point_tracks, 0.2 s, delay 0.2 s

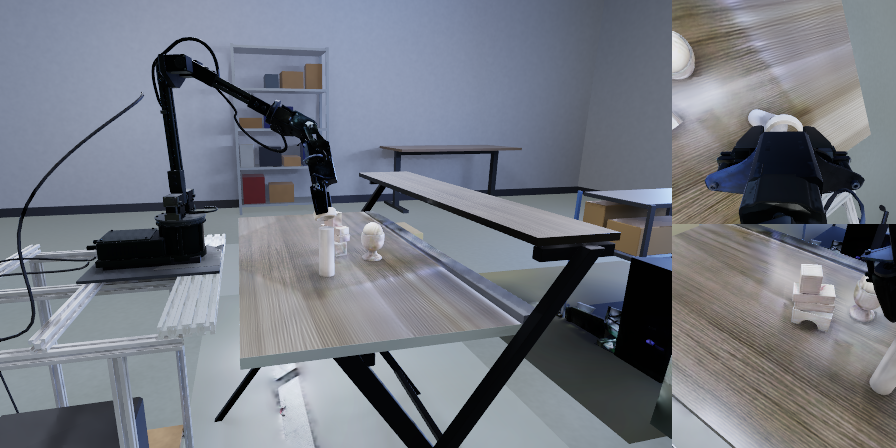R -23 -28 765, 20 95 -23, -13 -20 -97, 41. Camera 283, 0 -97 -24
0: (311.4, 150.8, 0.792)
1: (326.0, 212.9, 0.795)
2: (320.8, 205.1, 0.736)

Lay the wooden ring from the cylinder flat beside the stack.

0: (309.4, 149.3, 0.802)
1: (321.4, 208.6, 0.788)
2: (319.8, 206.3, 0.768)
